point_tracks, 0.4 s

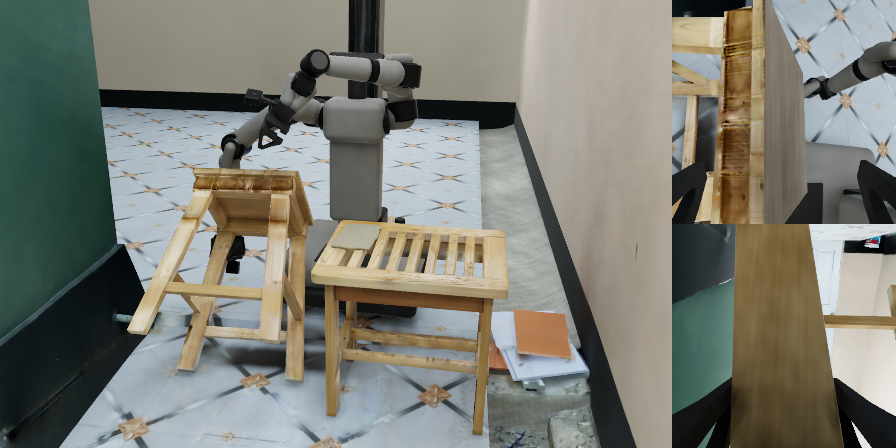R -367 104 2098, -22 43 -88, 97 6 -22, 55. L -193 -244 1822, -54 52 66, 15 -71 69, 90. Camera 510, 0 -94 -34
0: (233.6, 240.0, 2.204)
1: (208.9, 256.0, 2.107)
2: (231.1, 257.8, 2.090)
10: (287.4, 107.4, 1.743)
11: (270.2, 123.0, 1.860)
12: (261.1, 147.8, 1.784)

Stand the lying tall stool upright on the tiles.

0: (228.3, 232.8, 2.153)
1: (209.6, 253.6, 2.059)
2: (220.6, 254.5, 2.052)
10: (293.0, 102.1, 1.736)
11: (273.8, 122.3, 1.848)
12: (267.1, 144.5, 1.765)
